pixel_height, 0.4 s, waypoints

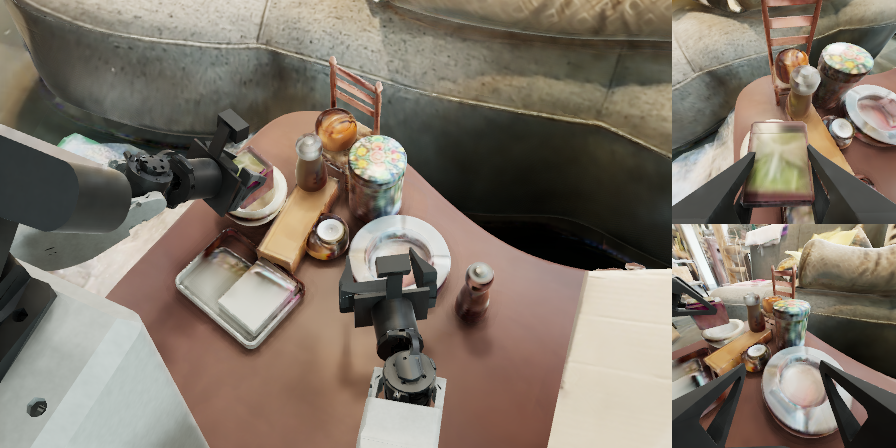R 47 989 558, -14 19 97, 99 2 14, 89. L -149 971 702, 56 63 54, 69 1 -73, 46. Camera 1095, -1 85 53, 100 2 0

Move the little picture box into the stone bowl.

R393229101505490499500 L244171103501501500454
